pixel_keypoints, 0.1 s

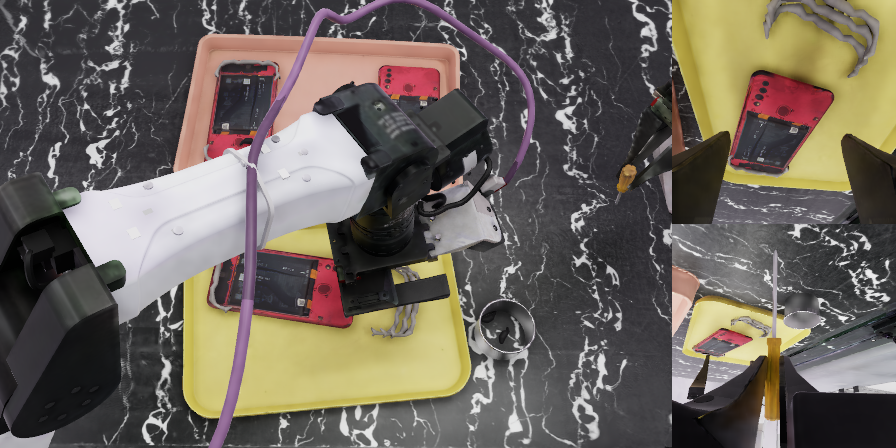R 296 -51 641, -22 56 80, 56 74 -37, 10. L 16 45 686, 9 39 92, 19 90 -40, 86. Camera 710, 0 -44 -90

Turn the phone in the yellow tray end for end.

R872289500792412497807433503 L480499518483648507481503516
